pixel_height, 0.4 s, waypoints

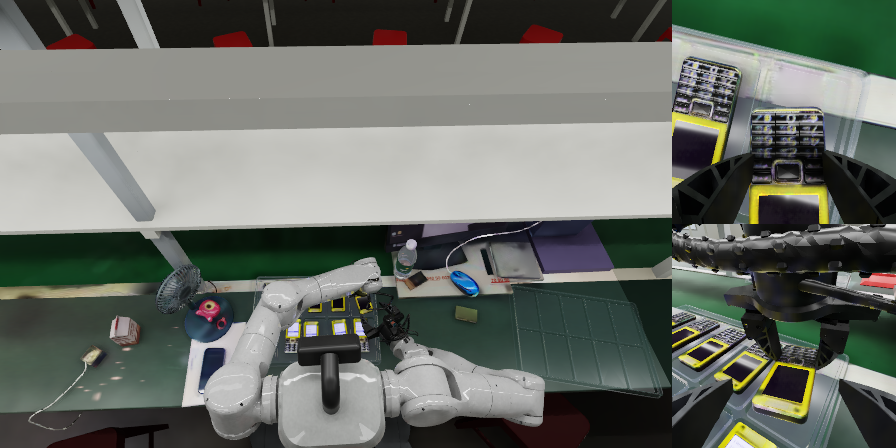R 142 1288 480, -48 34 81, 86 0 51, 80. L 105 1337 573, -3 98 19, 97 -2 25, 55. Camera 1391, 1 83 56, 100 -1 0

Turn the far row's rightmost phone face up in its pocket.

R372311103500499499501 L361290043513520504489
